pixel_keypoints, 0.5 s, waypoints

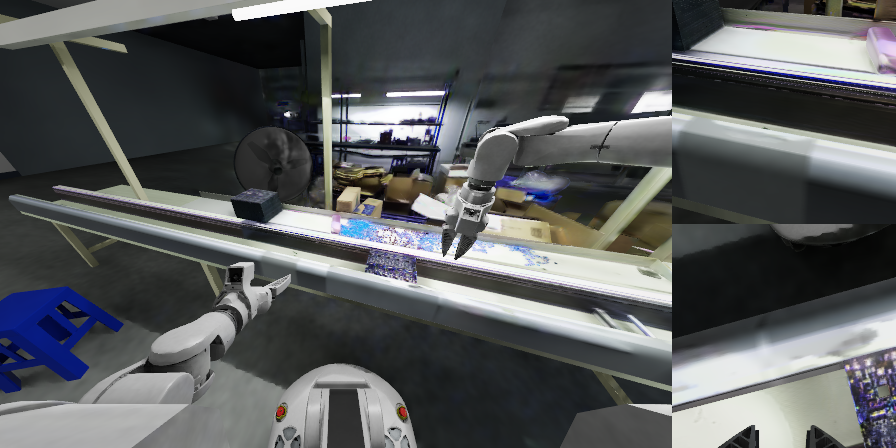R 376 97 616, 6 81 59, -84 -28 47, 24. L -214 173 598, 0 -6 100, 100 0 0, 119. Base. Camera 709, 0 -86 -51

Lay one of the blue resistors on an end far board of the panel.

R626500501620547504609542497 L417605500455581500412581500 B523491514
